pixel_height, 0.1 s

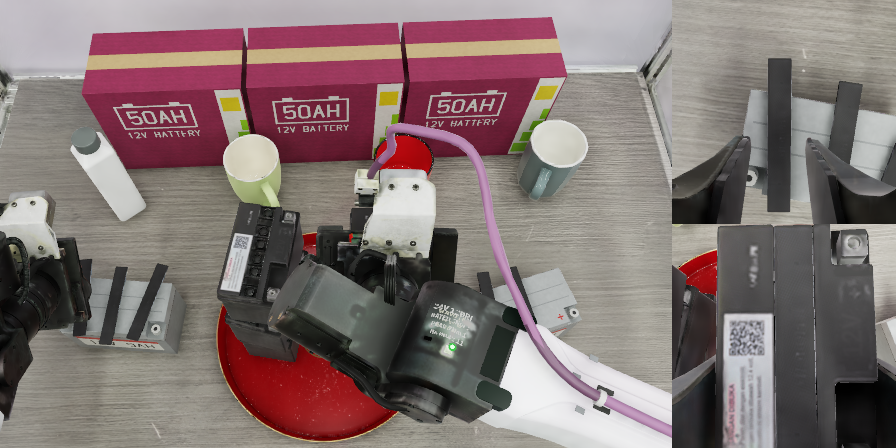R 42 589 239, 4 58 81, 100 -2 -3, 71. L -344 718 277, -8 68 73, 100 1 10, 33. Camera 858, -1 89 45, 100 1 0

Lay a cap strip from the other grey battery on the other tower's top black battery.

R382271269502501499484 L069285139500500500501
